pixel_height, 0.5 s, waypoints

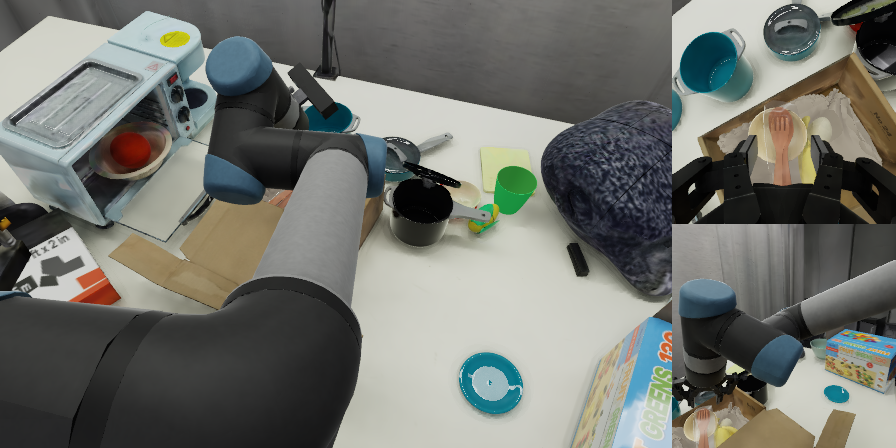R -52 602 616, 25 89 38, 58 18 -80, 48. Camera 777, 0 79 61, 100 0 0

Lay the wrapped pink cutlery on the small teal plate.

R311170107500499500501
